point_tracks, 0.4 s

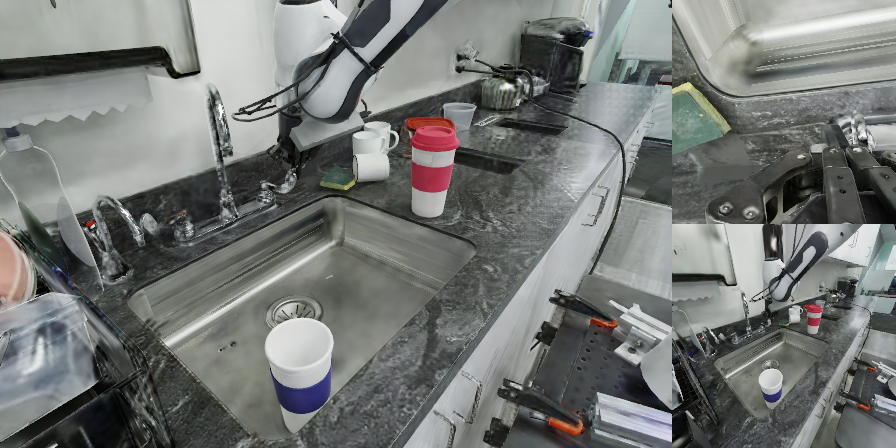R -85 -109 821, -10 65 75, -80 40 -45, 0. Camera 405, -2 -87 -49
0: (297.6, 125.6, 0.731)
1: (300.2, 171.4, 0.826)
2: (292.2, 174.6, 0.817)

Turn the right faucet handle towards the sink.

0: (308.7, 92.8, 0.713)
1: (317.6, 140.5, 0.817)
2: (293.5, 149.3, 0.790)
